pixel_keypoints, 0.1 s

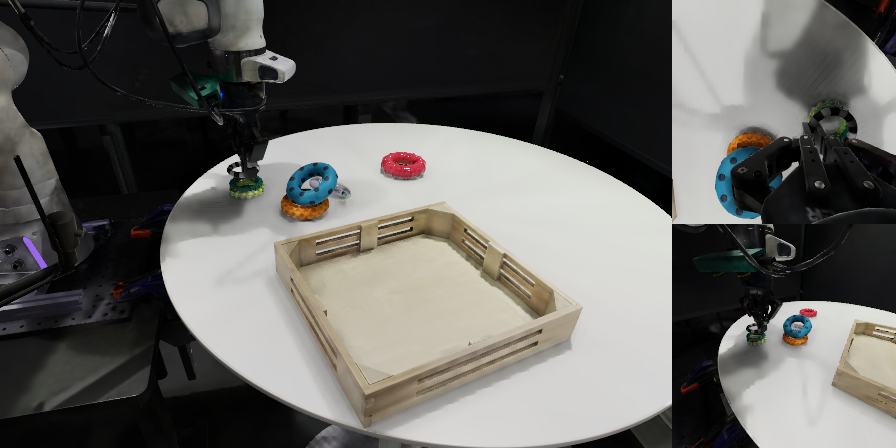R -160 -97 835, -2 85 52, -54 -45 71, 11. Camera 434, 1 -84 -54

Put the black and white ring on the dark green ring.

R409330516418426523413421513
